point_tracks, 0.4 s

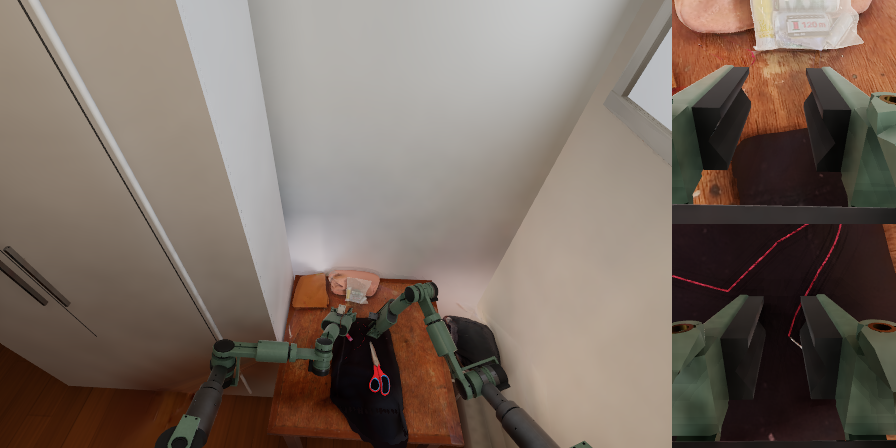R 143 431 1355, -33 59 73, 26 -69 68, 18. L 39 357 1378, 23 -7 97, 96 19 -21, 28. Camera 1299, -1 -70 -71
0: (384.1, 318.6, 1.267)
1: (370.4, 334.3, 1.342)
2: (372.2, 325.8, 1.368)
10: (339.0, 320.6, 1.261)
11: (351.0, 311.8, 1.373)
12: (339.9, 308.9, 1.383)

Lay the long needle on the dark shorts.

0: (397.4, 318.4, 1.231)
1: (382.5, 334.8, 1.305)
2: (384.2, 325.6, 1.332)
10: (345.3, 318.4, 1.268)
11: (355.3, 309.4, 1.380)
12: (347.0, 307.3, 1.388)
